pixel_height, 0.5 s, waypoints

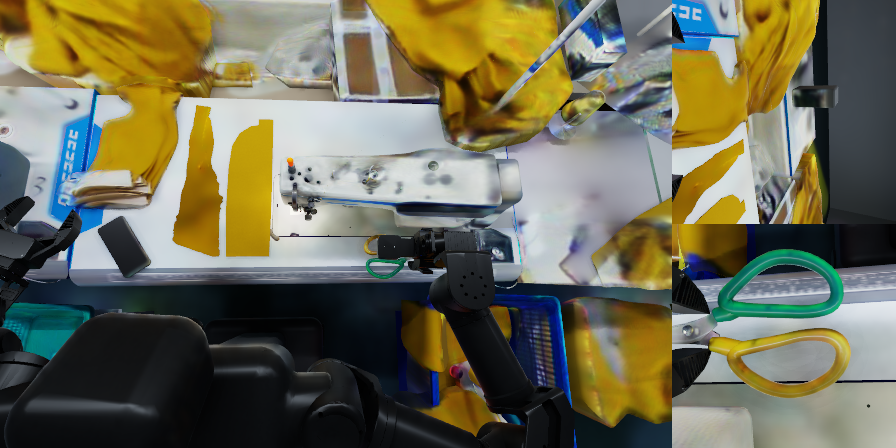R 257 865 115, 1 100 3, 2 -3 100, 28. L -534 736 207, 27 29 92, 96 -2 -27, 94. Camera 930, 7 97 22, 100 -7 0

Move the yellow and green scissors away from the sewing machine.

R385245065501491491472
